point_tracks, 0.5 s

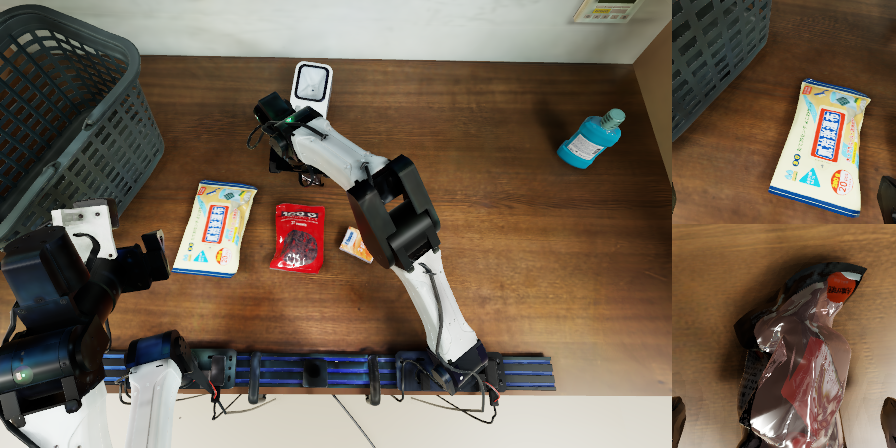R -67 -131 926, 3 5 100, 99 9 -4, 90. L -312 29 615, -14 -43 89, 98 -16 7, 95. Camera 843, 1 -37 -93
0: (299.9, 153.7, 0.806)
1: (282.0, 163.2, 0.928)
2: (330.8, 167.6, 0.924)
10: (96.1, 289.7, 0.508)
11: (166.0, 236.8, 0.619)
12: (87.0, 249.7, 0.611)

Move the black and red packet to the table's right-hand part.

0: (301.8, 154.6, 0.822)
1: (284.3, 163.7, 0.944)
2: (332.1, 168.5, 0.939)
10: (96.0, 289.7, 0.508)
11: (166.2, 236.7, 0.619)
12: (86.7, 249.6, 0.611)
